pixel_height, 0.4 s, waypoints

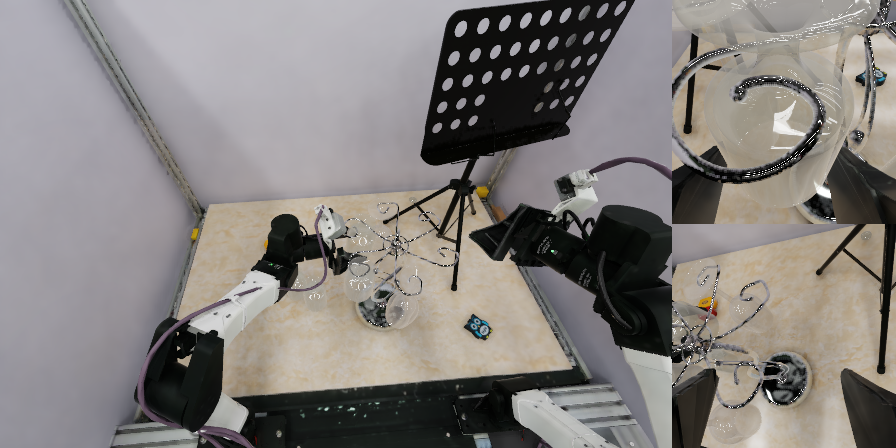R 296 444 334, -34 32 88, 89 41 19, 86. L 44 581 410, 97 4 24, 24 10 -97, 69. Camera 845, -1 77 64, 100 2 0

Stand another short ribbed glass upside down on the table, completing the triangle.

R495235402 L352253256512499507483
